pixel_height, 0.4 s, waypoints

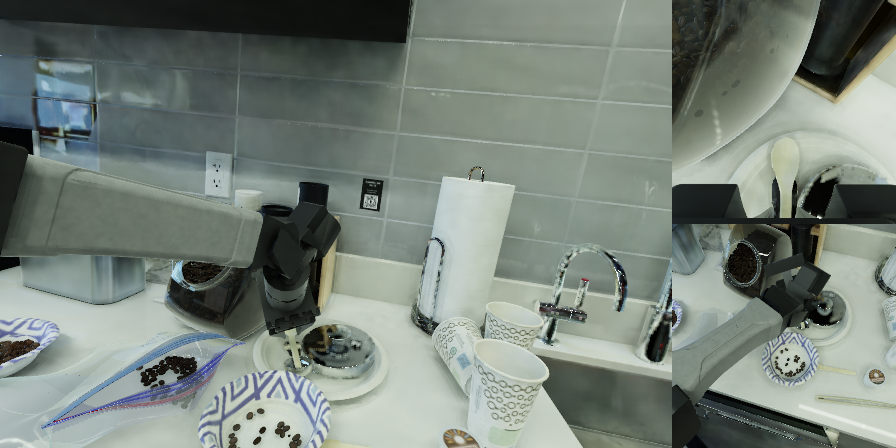R -43 293 499, -8 64 76, 92 -24 30, 20. Camera 342, 2 20 98, 99 -11 0

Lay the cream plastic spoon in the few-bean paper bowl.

R293337034500501500499
